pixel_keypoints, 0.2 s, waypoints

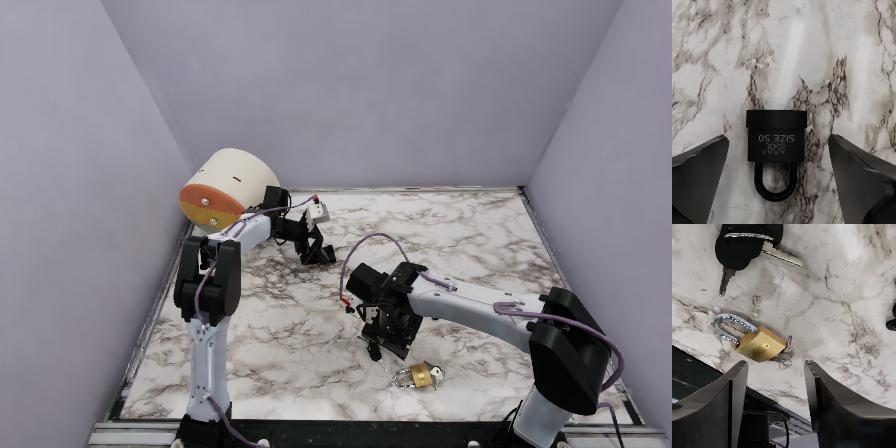R 153 269 750, 6 61 79, 50 -70 50, 48. L -40 64 960, 86 20 48, 22 69 -69, 83. Camera 824, -3 -66 -75

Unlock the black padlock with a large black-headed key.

R568649501559704494564655506 L448522500490555497483512503
